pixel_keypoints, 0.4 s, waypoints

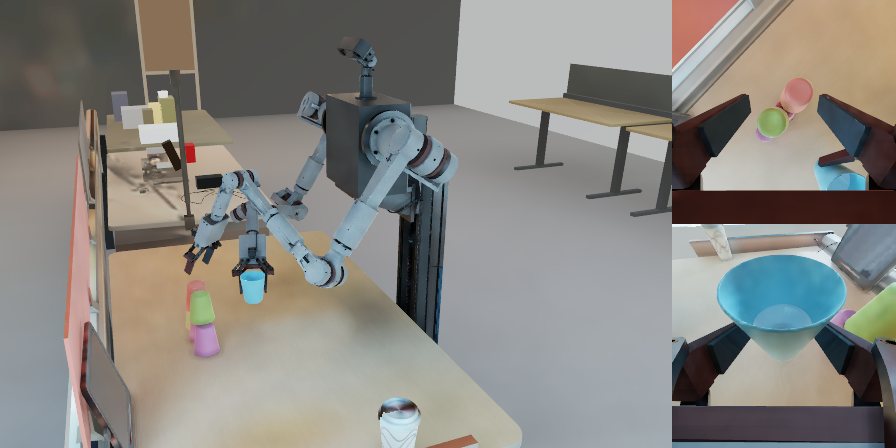R -251 201 1793, 9 82 -56, -99 4 -11, 65. L -410 126 1739, -40 76 51, 46 -31 83, 71. Base. Head 0 50. Camera 956, 0 -94 -34

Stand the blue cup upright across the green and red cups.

R381517482387567480372568483 L385506409380533423351551420 B500500500 E500499
